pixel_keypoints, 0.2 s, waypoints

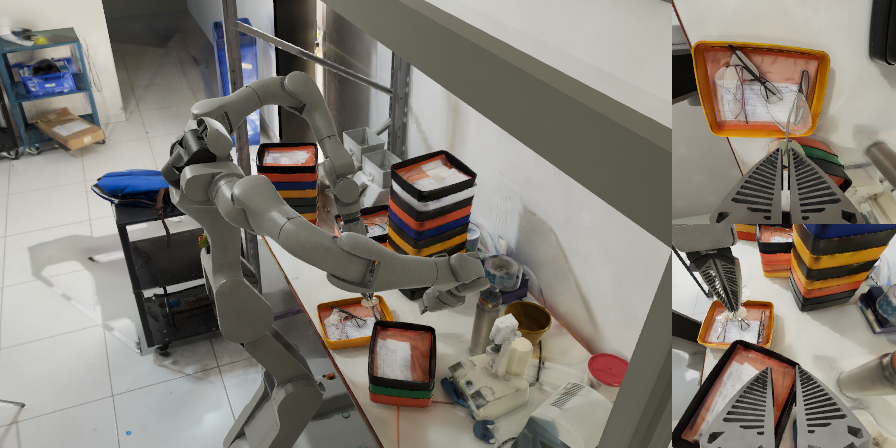R 257 236 1742, -15 38 91, 96 -16 22, 29. L 96 216 1901, 21 95 22, 95 -25 18, 7. Camera 1410, 0 -83 -56

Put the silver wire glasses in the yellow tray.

R605608500582629500601623501 L524563509534616508528618509
